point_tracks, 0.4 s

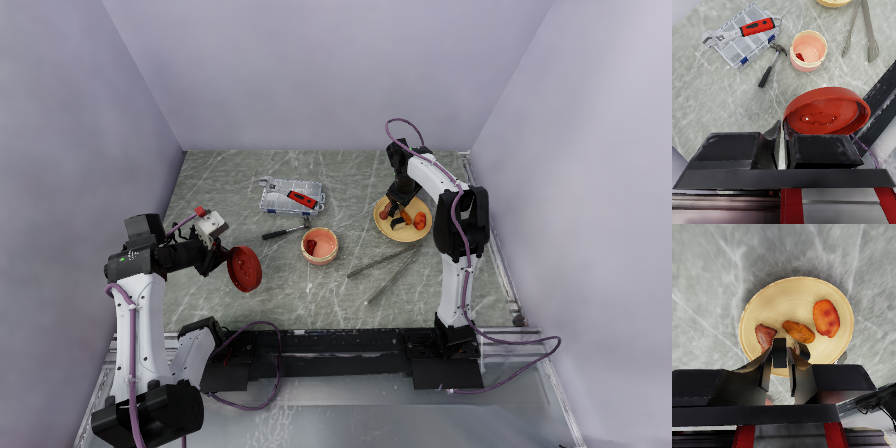R 210 -65 974, 23 30 93, 72 59 -37, 23. L -273 75 728, 59 -16 79, 68 63 -37, 4. Camera 857, 2 -52 -85
0: (397.3, 190.2, 0.862)
1: (393.3, 201.1, 0.982)
2: (403.5, 208.4, 0.966)
10: (179.2, 267.0, 0.633)
11: (230.2, 256.7, 0.724)
12: (225.1, 250.5, 0.732)

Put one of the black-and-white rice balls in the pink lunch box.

0: (391.2, 187.9, 0.785)
1: (380.6, 199.7, 0.904)
2: (392.5, 201.8, 0.901)
10: (179.2, 267.0, 0.633)
11: (229.8, 256.2, 0.724)
12: (225.5, 250.9, 0.732)
